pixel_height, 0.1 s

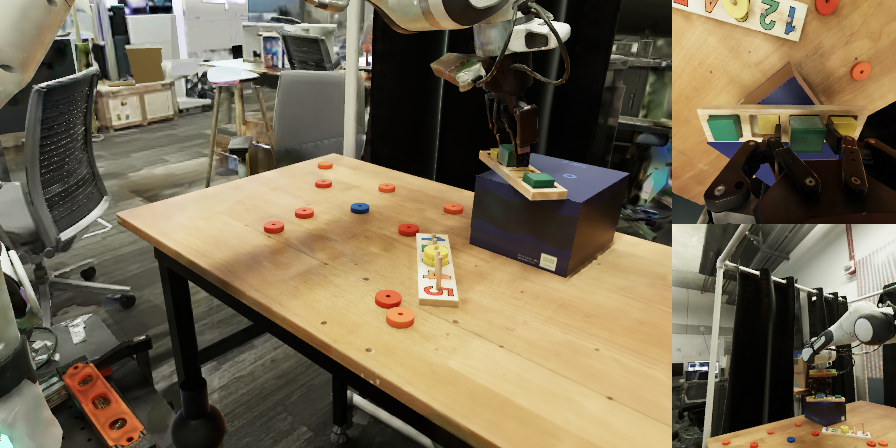R 288 249 852, 20 98 1, -11 1 99, 55. Camera 397, 0 40 92, 100 0 0

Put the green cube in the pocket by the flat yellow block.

R516137180500499499501
